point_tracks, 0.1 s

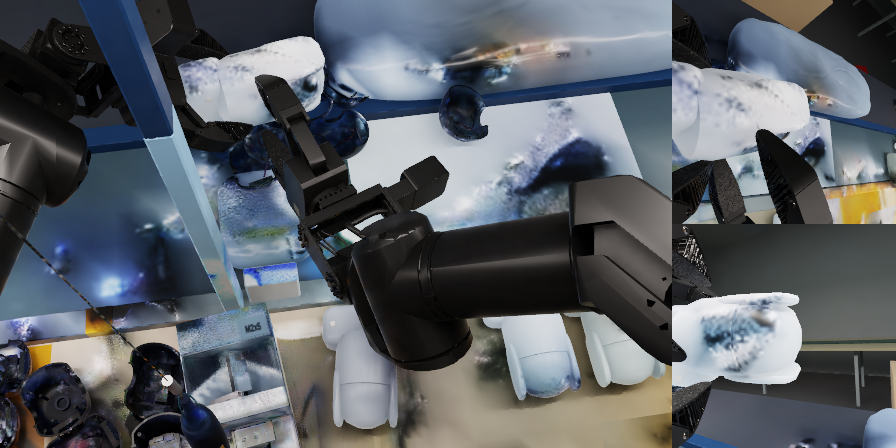R -91 -145 804, -50 -74 46, -1 53 85, 92. L -113 -158 825, 63 -6 77, 31 93 -18, 88. Camera 1014, 0 -43 -90
0: (308.0, 173.1, 0.749)
1: (255.2, 67.8, 0.756)
2: (263.3, 132.3, 0.851)
10: (161.0, 84.1, 0.732)
11: (255.6, 134.2, 0.815)
12: (230.2, 54.8, 0.834)

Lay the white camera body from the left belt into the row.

0: (301.7, 164.1, 0.756)
1: (248.8, 60.0, 0.763)
2: (256.9, 125.9, 0.858)
10: (161.1, 84.2, 0.732)
11: (250.8, 118.8, 0.819)
12: (235.1, 69.5, 0.831)
